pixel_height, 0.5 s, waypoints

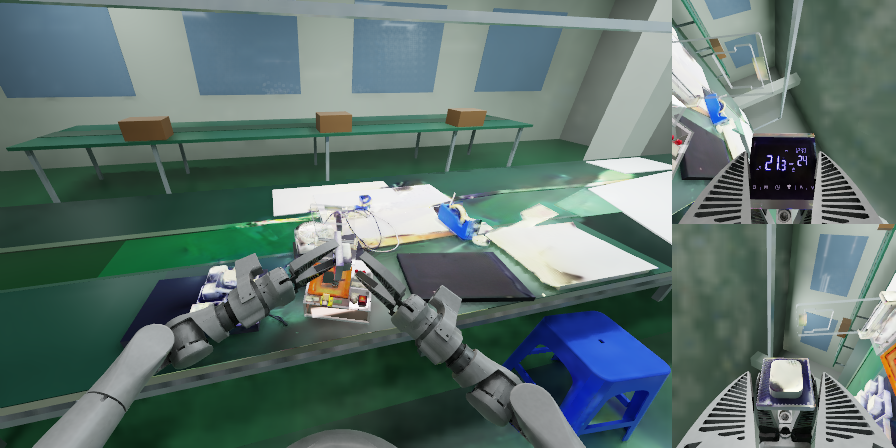R 66 397 490, -69 -35 63, -3 89 46, 89. L -9 381 516, 83 -22 51, 4 -89 -46, 87. Base. Camera 685, 0 50 87, 100 -1 0

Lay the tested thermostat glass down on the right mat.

R363267291500500501501 L332254308500501499493 B500500500
